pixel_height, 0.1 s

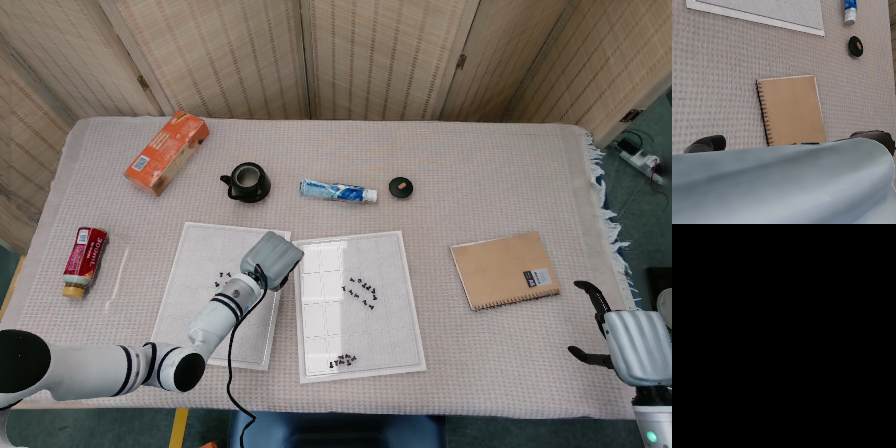R 402 679 132, -43 77 48, 3 -52 86, 103, tips -17 69 145, -20 159 147, -29 79 93, -42 84 75, -56 85 63. L -114 783 246, 25 96 -9, 50 -5 86, 10, tips 5 99 112, 25 114 141, 24 81 82, 39 86 72, 57 83 68. Camera 875, -2 91 42, 100 2 0

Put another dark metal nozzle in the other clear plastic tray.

Rt500500500m500500500 L303275090500505501495t500500500i500500500r500500500l500500500
